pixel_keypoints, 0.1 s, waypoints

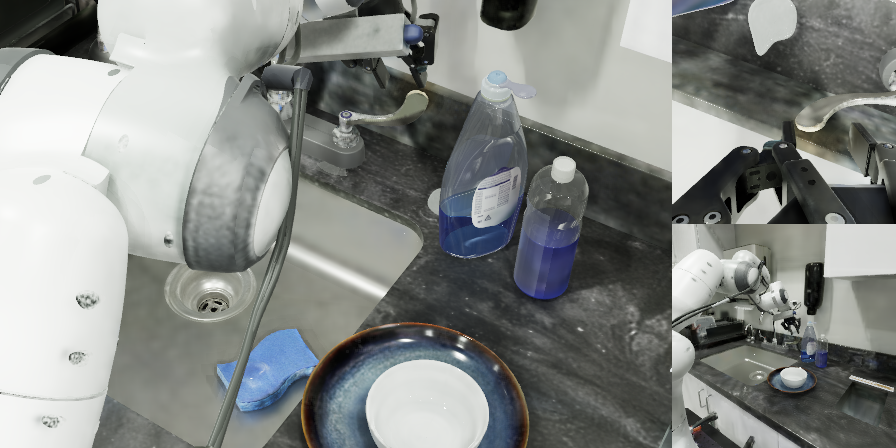R 78 -174 1205, 35 52 78, -90 -3 43, 45. Camera 873, 0 -71 -71

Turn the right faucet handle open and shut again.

R513181476573287476525289476
